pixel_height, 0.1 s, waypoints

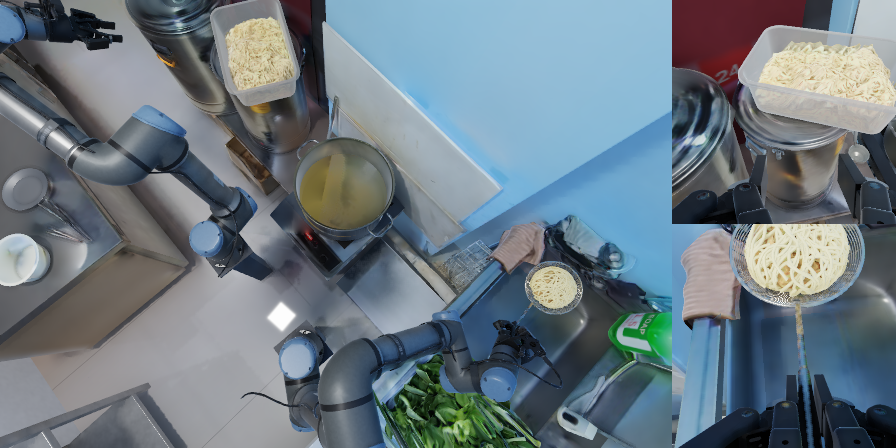R 569 1140 -44, 56 71 43, 61 0 -79, 13. L -662 853 814, 69 58 43, 53 0 -85, 50. Camera 1510, 0 97 25, 100 0 0

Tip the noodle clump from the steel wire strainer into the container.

R515327371499500500487 L115032656500501500501
